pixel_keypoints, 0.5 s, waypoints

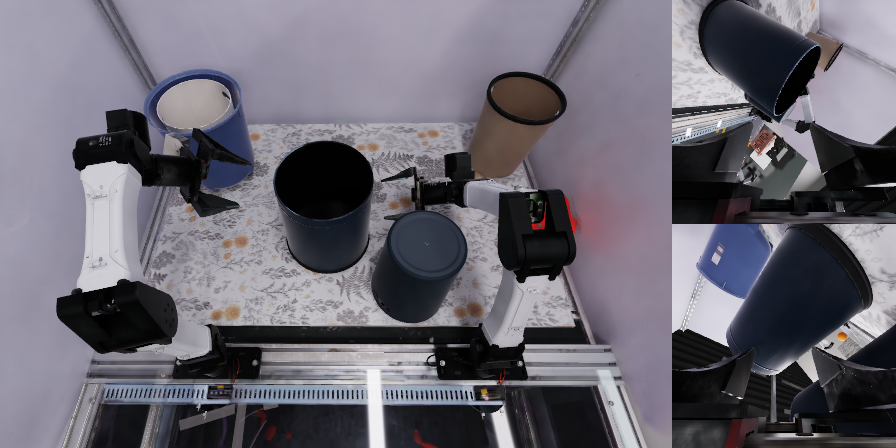R 130 -63 864, -96 4 27, 10 97 20, 90. L -198 -82 678, 72 -5 69, 35 -83 -43, 90. Camera 858, -2 -51 -86

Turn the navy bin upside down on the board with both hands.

R598462506547433502551501496 L344447605406413609402493550
